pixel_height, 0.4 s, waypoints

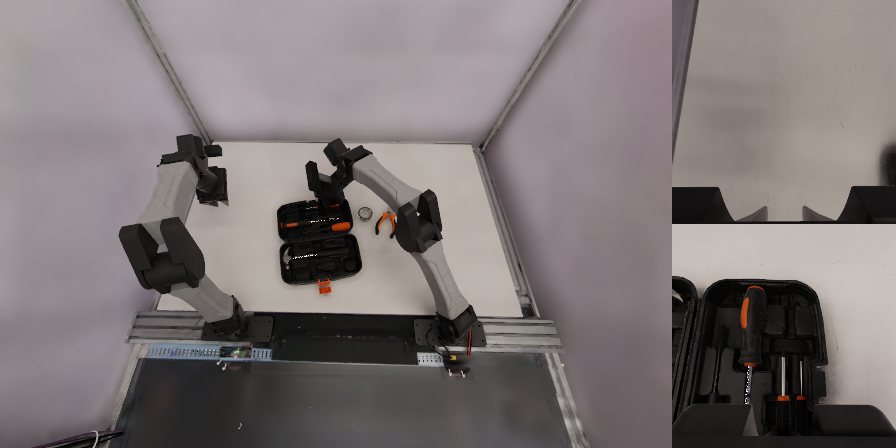R -34 783 521, -60 80 -8, -17 -3 98, 9. L -362 715 478, -5 92 39, 99 0 12, 30. Camera 843, 0 87 49, 100 0 0

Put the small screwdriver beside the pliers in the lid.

R328209042495500497491 L222204129500500500499
